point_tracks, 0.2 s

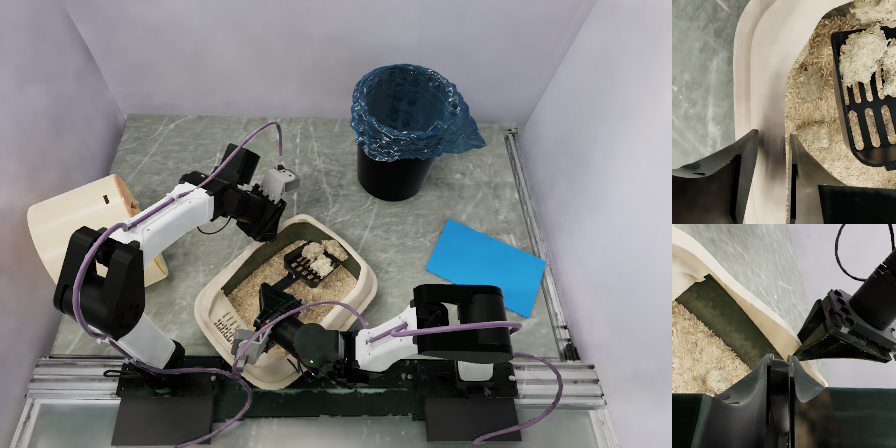R -143 133 858, -77 -52 37, 28 -80 -54, 11. L -145 20 973, 47 23 85, 66 55 -51, 22. Camera 965, 3 -51 -86
0: (308.9, 328.9, 0.814)
1: (261.6, 297.3, 0.867)
2: (264.7, 286.0, 0.850)
10: (234.4, 220.3, 0.870)
11: (276.1, 238.1, 0.962)
12: (265.2, 227.7, 0.983)

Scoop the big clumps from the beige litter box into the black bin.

0: (303.7, 335.1, 0.812)
1: (259.3, 299.0, 0.865)
2: (260.3, 292.6, 0.852)
10: (233.7, 222.6, 0.875)
11: (273.0, 239.7, 0.970)
12: (264.6, 231.7, 0.986)
